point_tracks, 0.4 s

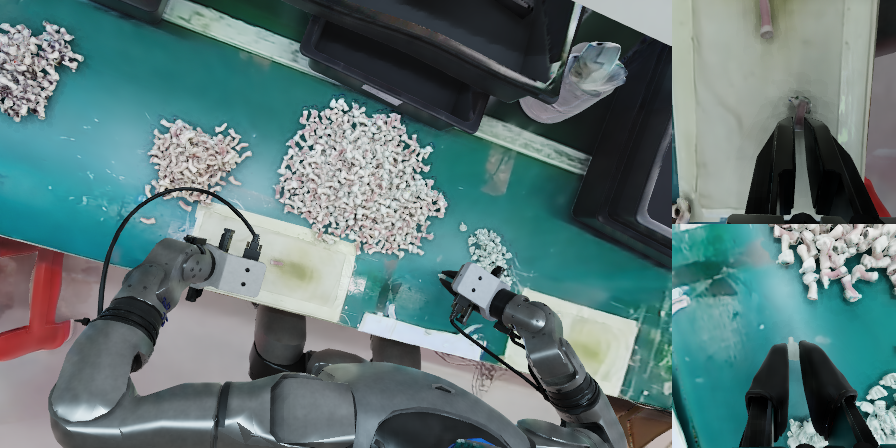R 189 93 751, -61 -29 73, 51 -85 9, 8. L -168 67 701, 20 10 97, -27 96 -5, 7. Camera 735, 20 0 -98
0: (508.3, 307.5, 0.663)
1: (441.3, 284.8, 0.750)
2: (449.4, 270.6, 0.753)
10: (192.9, 264.5, 0.584)
11: (229.5, 273.5, 0.700)
12: (234.2, 257.4, 0.701)

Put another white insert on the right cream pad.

0: (509.9, 307.5, 0.664)
1: (443.4, 283.7, 0.751)
2: (449.6, 272.6, 0.753)
10: (192.9, 265.4, 0.585)
11: (229.6, 273.4, 0.701)
12: (233.6, 259.9, 0.702)
